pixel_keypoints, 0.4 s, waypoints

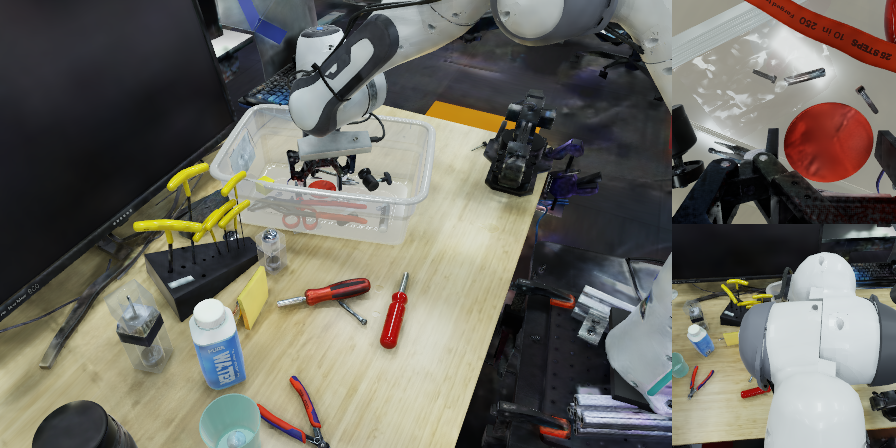R -30 -77 1107, 0 74 67, -98 14 -15, 71. Camera 690, 0 -74 -67

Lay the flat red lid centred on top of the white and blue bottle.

R485377497508443498463452497
